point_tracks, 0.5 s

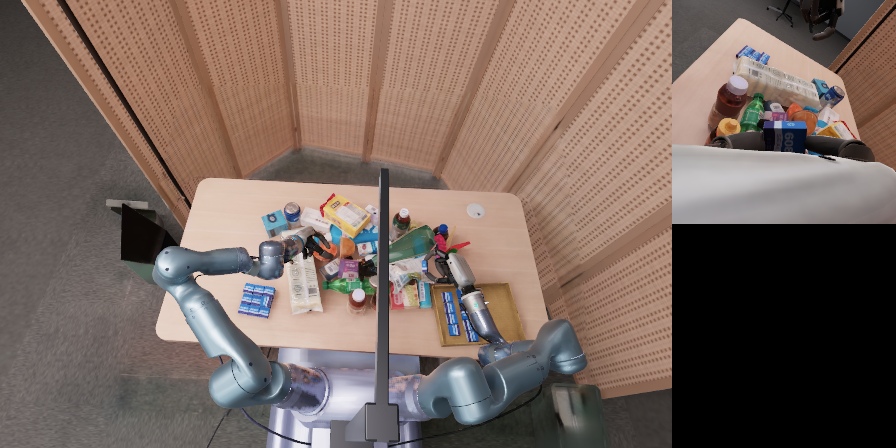R 281 131 1135, -93 4 37, -4 -100 2, 31, tips -26 95 111, -45 125 133, -46 75 91, -54 66 71, -70 68 55. L -22 84 1132, 85 39 35, -16 -44 88, 52, tips -3 88 125, 12 134 140, 18 75 88, 38 80 89, 57 85 83. Camera 1308, 1 -51 -86
0: (468.5, 266.6, 1.090)
1: (427.5, 274.8, 1.134)
2: (426.8, 258.1, 1.135)
3: (-0.026, 0.095, 0.111)
4: (-0.045, 0.125, 0.133)
5: (-0.046, 0.075, 0.091)
6: (-0.054, 0.066, 0.071)
7: (-0.070, 0.068, 0.055)
10: (294.1, 236.6, 1.090)
11: (327.3, 245.6, 1.164)
12: (330.6, 257.4, 1.100)
13: (-0.003, 0.088, 0.125)
14: (0.012, 0.134, 0.140)
15: (0.018, 0.075, 0.088)
16: (0.038, 0.080, 0.089)
17: (0.057, 0.085, 0.083)

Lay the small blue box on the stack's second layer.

0: (422.5, 262.7, 1.122)
1: (382.8, 264.6, 1.122)
2: (383.9, 254.2, 1.118)
10: (315.1, 251.6, 1.111)
11: (352.9, 252.8, 1.159)
12: (355.8, 258.9, 1.082)
14: (0.012, 0.133, 0.140)
